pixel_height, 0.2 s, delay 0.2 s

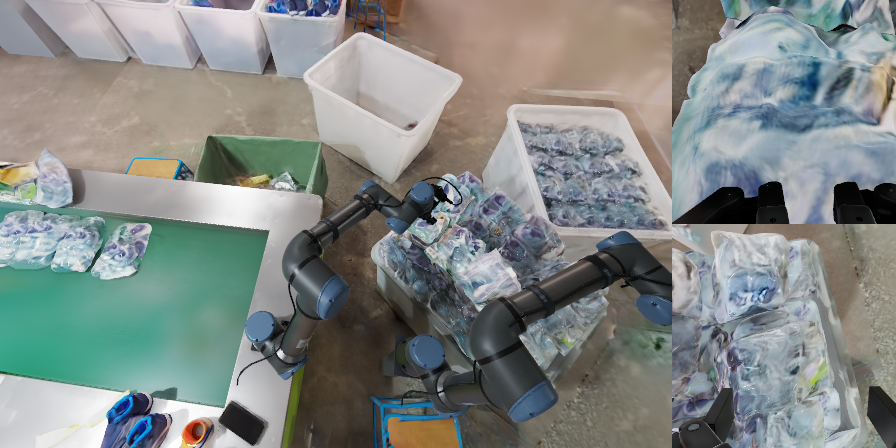R 915 938 249, 23 97 12, 46 0 -89, 88. L 369 1147 654, 26 94 22, 65 0 -76, 25. Camera 1428, 0 88 48, 100 0 0

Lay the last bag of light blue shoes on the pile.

R636299490500500500500 L423219262500500500475
